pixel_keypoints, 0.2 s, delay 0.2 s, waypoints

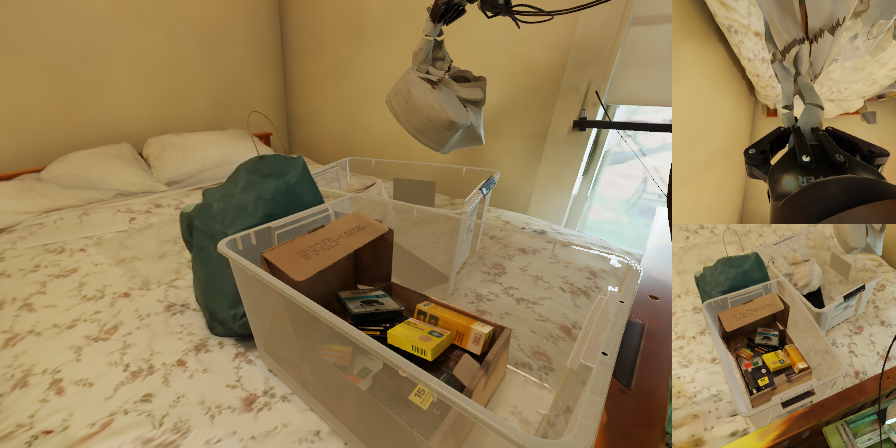R 264 -543 913, -51 35 79, -74 28 -60, 13. Camera 441, -1 -91 -42

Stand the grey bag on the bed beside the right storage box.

R628156499595214495591213503
